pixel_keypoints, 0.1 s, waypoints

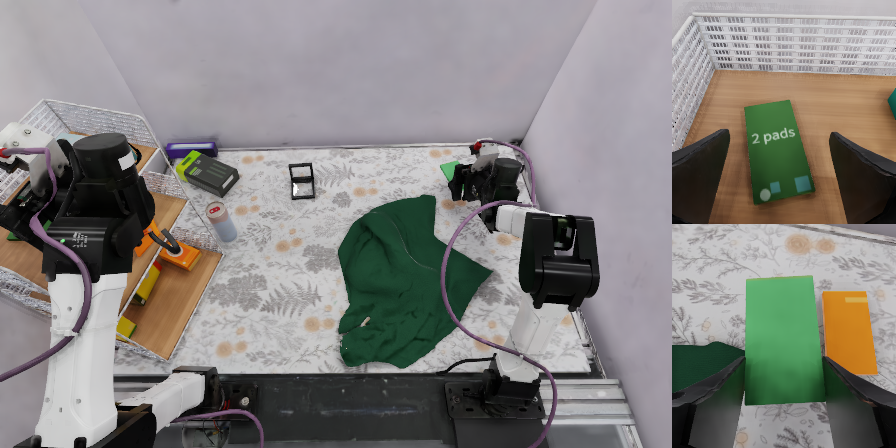R 344 -117 1029, -20 -53 82, 97 -21 11, 56. L -440 -21 557, -97 -12 20, 21 -81 54, 84. Camera 903, -3 -55 -84

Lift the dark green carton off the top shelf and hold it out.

R648468502618439504631436500 L275494498229437501182524499
